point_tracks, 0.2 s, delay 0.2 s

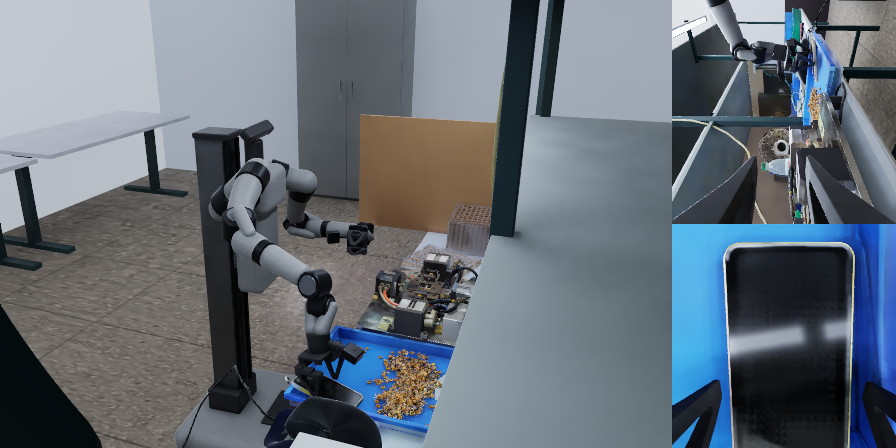R -26 381 1409, 12 97 22, -49 25 -83, 89. L 58 81 1943, -20 33 -92, -1 94 34, 31. Base. Camera 881, 0 -94 -34
0: (318.4, 337.1, 1.383)
1: (336.3, 373.3, 1.455)
2: (312.9, 395.0, 1.364)
10: (359.6, 236.0, 2.054)
11: (353.6, 255.9, 1.952)
12: (353.9, 241.5, 1.934)
base: (0.000, 0.000, 0.000)

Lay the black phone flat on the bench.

0: (318.3, 338.5, 1.385)
1: (336.2, 374.4, 1.457)
2: (312.8, 396.3, 1.366)
10: (359.7, 236.1, 2.054)
11: (353.6, 255.9, 1.952)
12: (353.9, 241.6, 1.934)
